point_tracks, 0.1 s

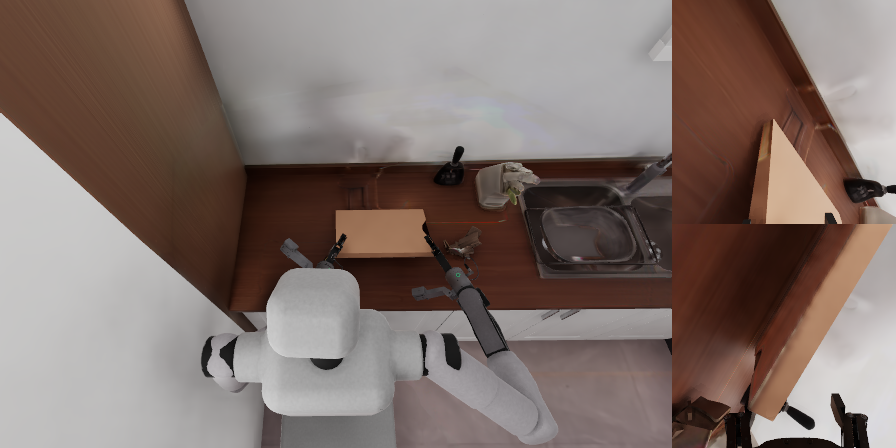R 328 71 1255, -25 -62 74, -51 -56 -65, 70. L 6 71 1260, 28 -47 83, 47 -69 -55, 70. Camera 1255, -2 -49 -87
0: (448.8, 269.9, 1.166)
1: (436.3, 251.6, 1.284)
2: (427.3, 237.7, 1.225)
10: (327.4, 264.3, 1.160)
11: (344.3, 235.7, 1.235)
12: (331.8, 253.1, 1.285)

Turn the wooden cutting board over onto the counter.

0: (443.0, 272.4, 1.189)
1: (429.5, 254.4, 1.306)
2: (420.8, 241.2, 1.246)
10: (330.2, 267.2, 1.180)
11: (347.7, 239.6, 1.255)
12: (335.6, 256.6, 1.305)
